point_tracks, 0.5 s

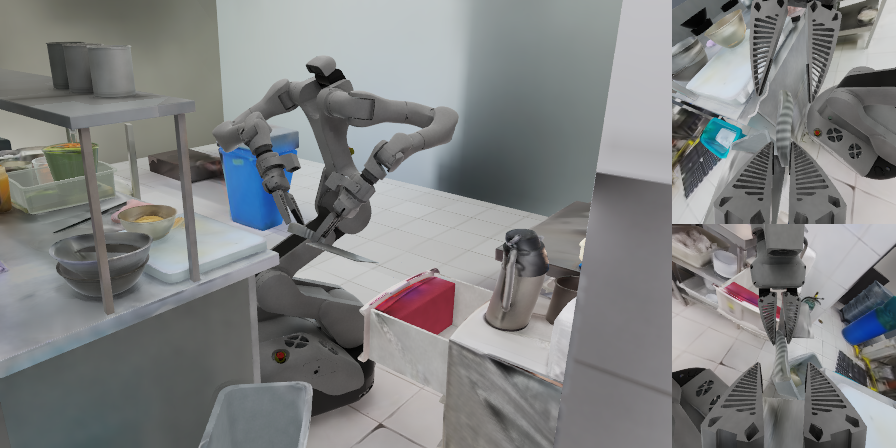R -133 -10 1874, 40 88 -26, -40 -9 -91, 79. L -57 47 1844, -63 76 19, 30 1 95, 29. Base. Camera 683, 0 -94 -34
0: (279.8, 188.3, 1.906)
1: (301.2, 222.3, 1.919)
2: (286.6, 219.4, 1.829)
10: (341.7, 209.7, 1.822)
11: (320.1, 239.0, 1.867)
12: (315.0, 239.1, 1.821)
base: (0.000, 0.000, 0.000)

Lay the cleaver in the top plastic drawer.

0: (261.9, 180.8, 1.936)
1: (285.3, 212.7, 1.931)
2: (265.2, 208.9, 1.848)
10: (357.2, 211.1, 1.809)
11: (333.4, 241.3, 1.831)
12: (332.7, 241.8, 1.811)
